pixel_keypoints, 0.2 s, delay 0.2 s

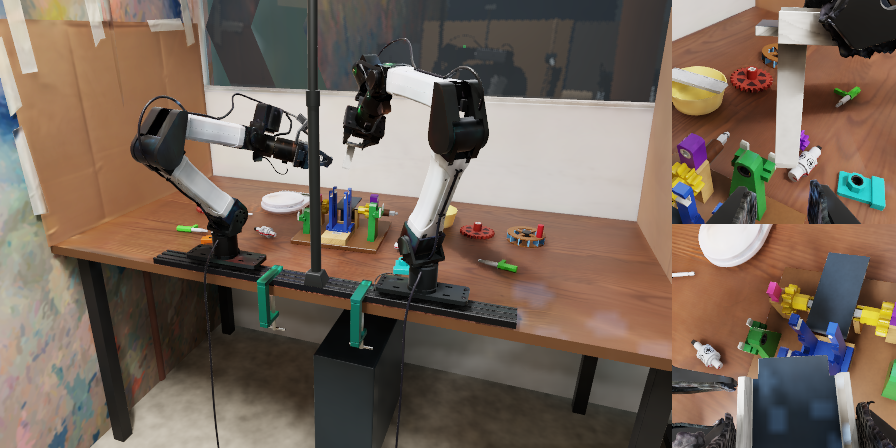R 48 -214 1289, -28 43 86, 95 26 18, 44. L -22 -169 1320, 96 21 18, 12 25 -96, 26. Camera 575, 0 -93 -36

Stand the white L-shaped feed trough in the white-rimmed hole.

R534334500515376503522378497 L448387499493405498491402498
